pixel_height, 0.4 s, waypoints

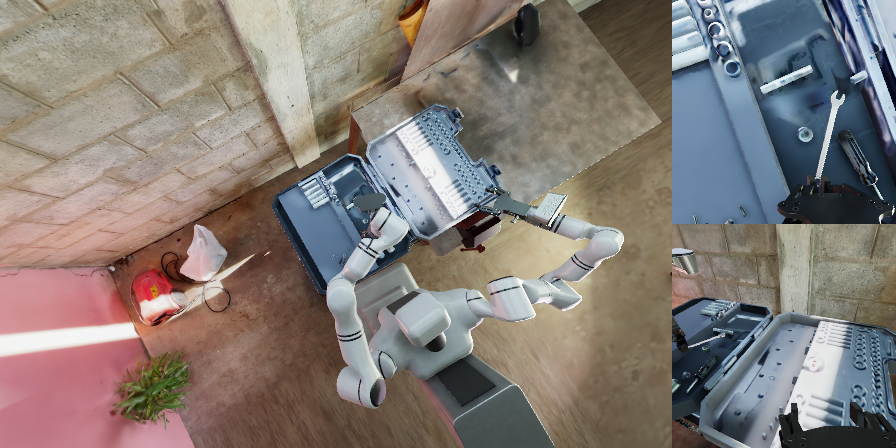R 503 918 204, -66 59 47, 60 2 80, 62. L 130 1013 94, 0 100 1, 98 -1 18, 11. Camera 1086, 0 99 12, 100 0 0

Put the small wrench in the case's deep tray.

L372233031499500500489
